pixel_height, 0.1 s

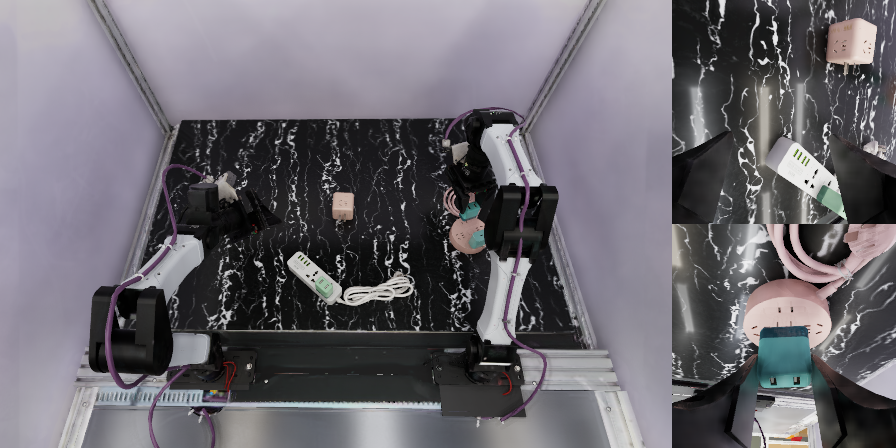R 330 855 544, 0 100 -4, 95 1 30, 41. L -194 850 488, 48 62 62, 78 -62 1, 82. Camera 955, -1 87 50, 100 2 0

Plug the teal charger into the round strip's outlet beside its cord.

R470205100500500499484 L265226104500500500501
